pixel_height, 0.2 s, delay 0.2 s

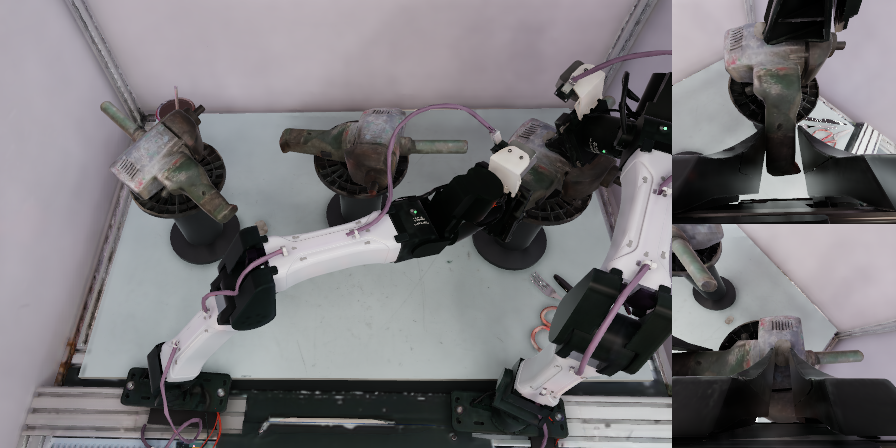R 351 657 568, -46 49 74, 73 -26 63, 24. L 271 720 473, 76 31 57, 63 -13 -76, 47. Camera 967, -3 85 52, 100 4 0

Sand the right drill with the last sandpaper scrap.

R568144305499506503476 L508204247500500501454
